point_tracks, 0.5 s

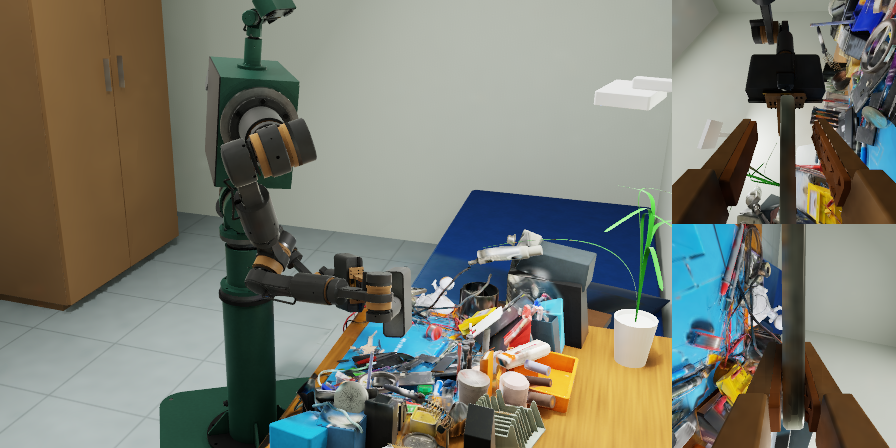R 166 162 1799, 29 -8 95, -3 -100 -7, 8. L 69 156 1888, 34 6 -94, 3 100 7, 30. Base. Head -30 60. Camera 922, 0 -94 -34
0: (396.0, 302.5, 1.684)
1: (407.4, 299.3, 1.800)
2: (407.1, 287.6, 1.798)
10: (346.9, 281.8, 2.001)
11: (364.4, 298.1, 1.889)
12: (363.8, 277.8, 1.886)
base: (0.000, 0.000, 0.000)
head: (-0.522, 1.046)

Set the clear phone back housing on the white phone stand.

0: (441.2, 300.0, 1.640)
1: (444.7, 293.4, 1.758)
2: (442.4, 285.0, 1.756)
10: (341.3, 280.2, 2.037)
11: (358.2, 296.1, 1.926)
12: (357.6, 276.2, 1.923)
head: (-0.521, 1.044)
